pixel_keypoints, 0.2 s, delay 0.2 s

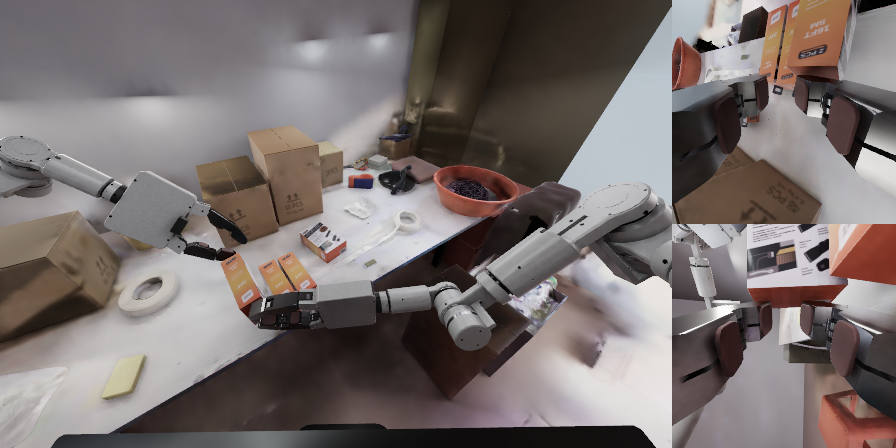R -189 222 549, -99 13 6, 14 72 68, 45. L -285 72 663, 74 48 48, -53 85 -3, 45. Base. Camera 639, -2 -79 -62

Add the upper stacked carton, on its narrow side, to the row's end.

R473635520421634525429650514 L365515518401554517411530516 B500500500
